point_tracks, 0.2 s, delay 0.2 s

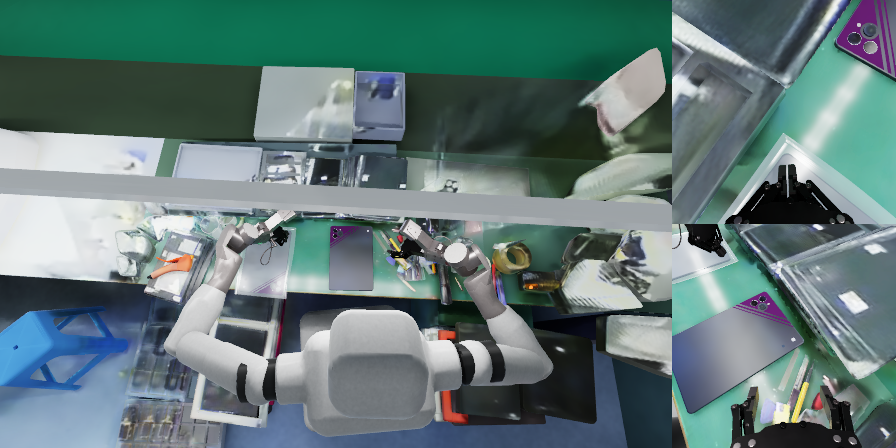R 206 64 1185, -57 -13 81, 55 -79 27, 70. L -186 36 1301, 41 0 91, 55 79 -25, 2. Camera 1258, -2 -33 -95
0: (424.0, 249.5, 1.088)
1: (389.8, 253.7, 1.173)
2: (403.2, 232.3, 1.197)
10: (267.3, 234.4, 1.192)
11: (287.8, 235.9, 1.299)
12: (284.8, 231.2, 1.304)

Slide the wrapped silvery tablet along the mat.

0: (423.9, 249.4, 1.088)
1: (389.8, 253.6, 1.173)
2: (403.2, 232.3, 1.197)
10: (267.8, 236.9, 1.197)
11: (288.3, 240.5, 1.302)
12: (285.4, 235.1, 1.309)
